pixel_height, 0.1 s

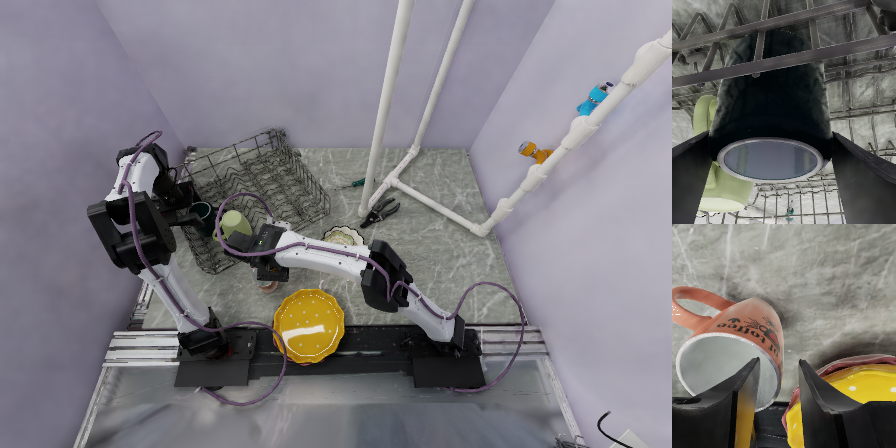R -156 775 294, -7 94 33, 100 8 -2, 29. L -412 750 489, 0 100 -1, -32 1 95, 85. Camera 855, 2 86 52, 100 -2 0

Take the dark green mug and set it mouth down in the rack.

R276276080500500500501 L198213105500500500459
